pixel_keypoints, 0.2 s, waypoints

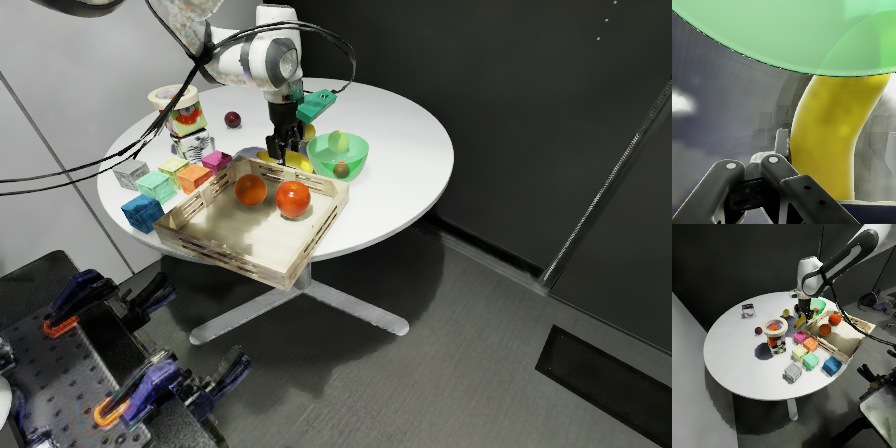R -122 -163 869, -2 75 67, -43 59 -68, 65. Camera 490, -1 -73 -68

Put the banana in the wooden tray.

R451343509463397506447419514
